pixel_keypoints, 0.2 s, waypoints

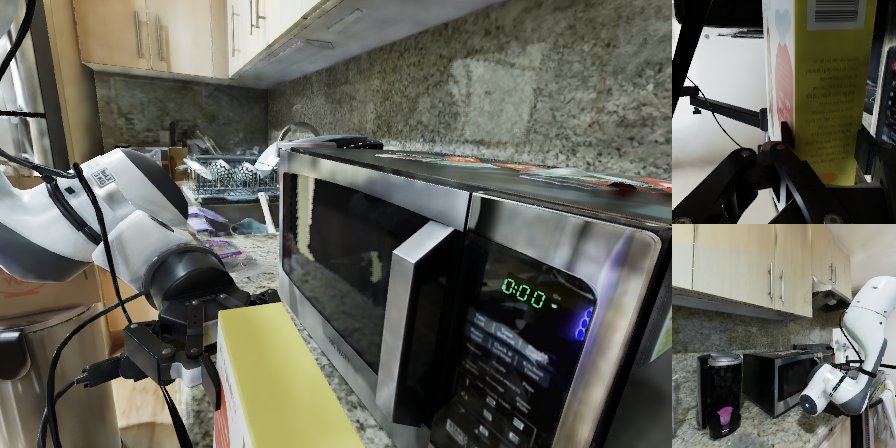R -64 113 242, 61 30 -73, 78 -10 61, 45. Camera 321, 6 -96 -27

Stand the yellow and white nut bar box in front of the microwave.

R382646536413781591449756497
